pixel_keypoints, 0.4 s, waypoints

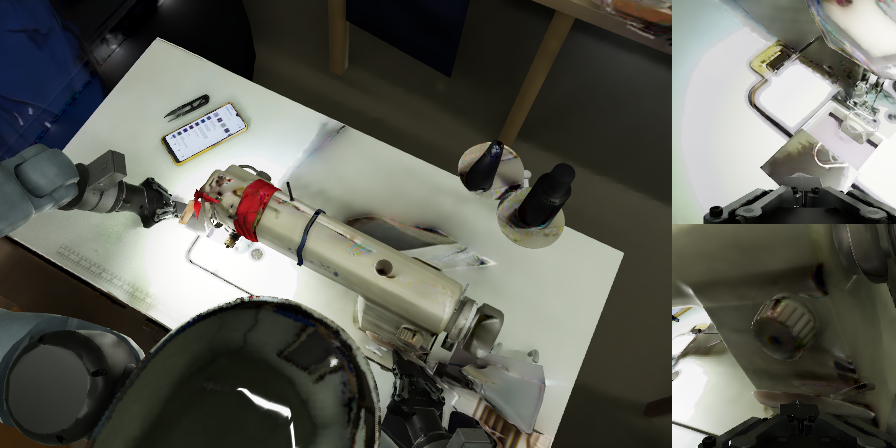R 98 215 1022, -24 -59 77, 91 15 39, 0. L -272 -20 1188, 61 18 77, 23 89 -39, 0. Camera 1089, 0 -40 -91

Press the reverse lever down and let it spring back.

R587781471557689474567690474 L305467501359493501358479501
